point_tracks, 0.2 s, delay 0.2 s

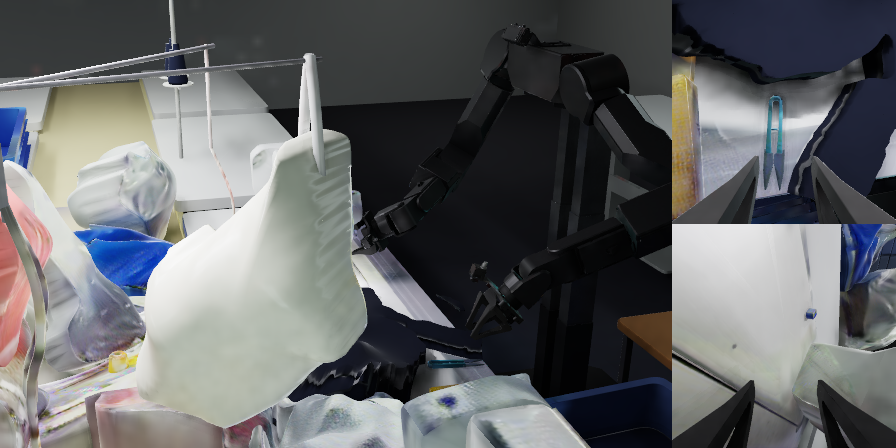R 32 53 2227, -82 41 39, -49 -86 -14, 49. L 280 214 1714, -71 68 18, -9 -34 94, 41. Camera 859, 0 -94 -34
0: (386.8, 225.3, 2.180)
1: (354.7, 255.1, 2.232)
2: (341.8, 232.7, 2.222)
10: (518.4, 289.9, 1.692)
11: (470.5, 322.6, 1.742)
12: (477.8, 336.3, 1.685)

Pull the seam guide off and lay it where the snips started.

0: (394.4, 225.9, 2.169)
1: (362.2, 256.4, 2.220)
2: (349.0, 233.8, 2.211)
10: (518.4, 289.9, 1.692)
11: (470.5, 322.5, 1.743)
12: (477.9, 336.4, 1.685)
